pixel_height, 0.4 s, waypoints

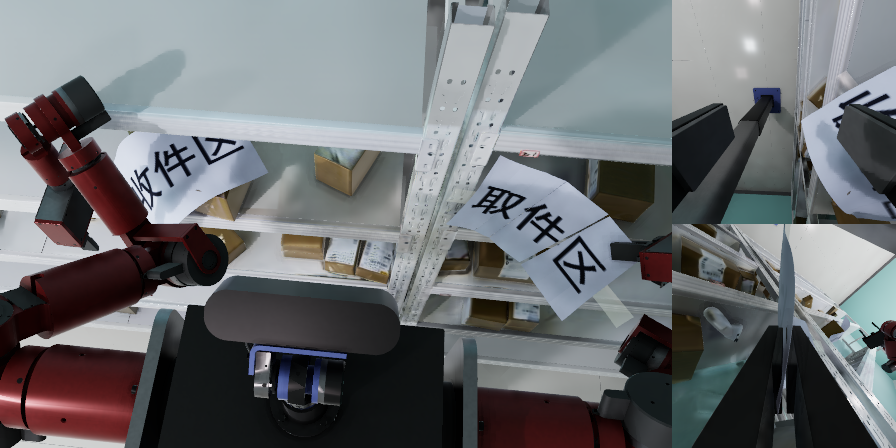R 474 927 383, -63 69 34, -75 -45 -48, 2. L -428 974 456, 0 100 -3, 10 3 99, 78. Camera 1127, 0 91 42, 100 0 0

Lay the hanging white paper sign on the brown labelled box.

R649250196511542535498 L096223152500500500499
